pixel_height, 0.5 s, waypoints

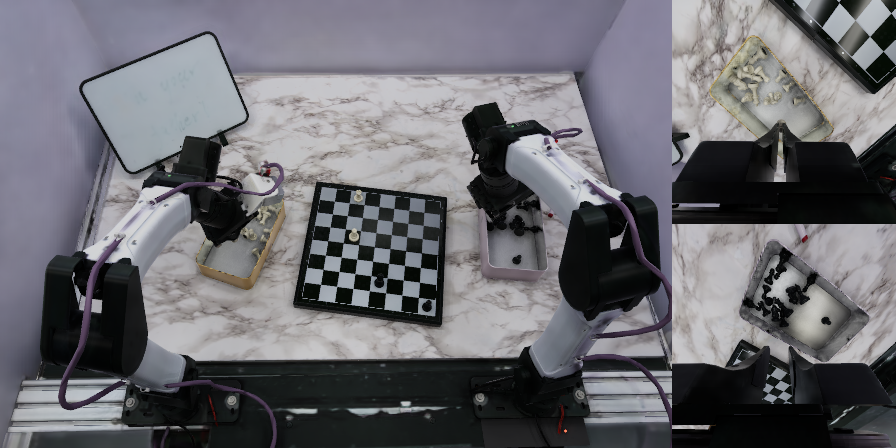R 305 864 511, 38 91 19, 46 0 -89, 32. L -188 875 463, 38 88 27, 48 6 -87, 7. Camera 953, 1 88 48, 100 -1 0

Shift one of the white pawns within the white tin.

R490208091501499501501 L238236044493495501493
